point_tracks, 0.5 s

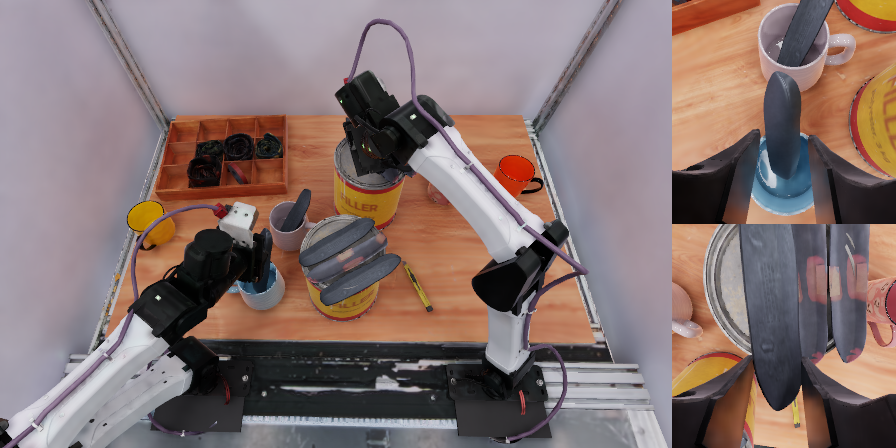R 77 -123 754, -4 -16 99, 95 -30 -1, 36. L -167 56 782, 29 -45 85, 95 27 -18, 40. Camera 854, -2 -51 -86
0: (385.0, 162.3, 0.635)
1: (361.2, 166.8, 0.754)
2: (388.1, 158.3, 0.753)
10: (224.6, 284.7, 0.681)
11: (268.9, 255.0, 0.777)
12: (242.5, 246.7, 0.787)

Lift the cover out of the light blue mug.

0: (373.3, 166.9, 0.650)
1: (360.5, 167.7, 0.769)
2: (369.9, 165.0, 0.768)
10: (225.3, 284.7, 0.687)
11: (267.6, 253.6, 0.783)
12: (241.6, 247.0, 0.794)
